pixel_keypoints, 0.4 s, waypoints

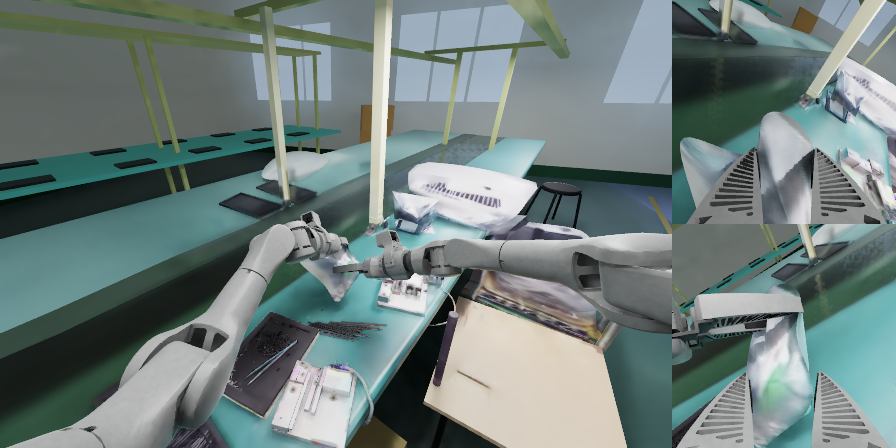R 36 152 882, -65 22 72, 76 14 64, 85. L -3 79 930, 26 12 96, 91 -37 -20, 72. Base. Camera 643, -1 -89 -45

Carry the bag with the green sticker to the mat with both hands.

R542570532508575544521576514 L494540533513535529493547527 B500500500
